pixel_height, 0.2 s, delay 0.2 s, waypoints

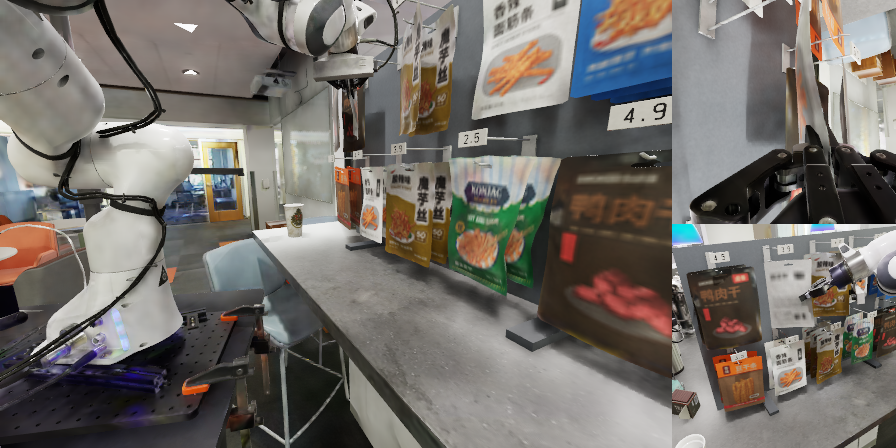R 49 -221 836, 18 47 87, -98 0 20, 7. Camera 291, -1 19 98, 100 3 0

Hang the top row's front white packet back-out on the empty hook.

R351092516500501500499
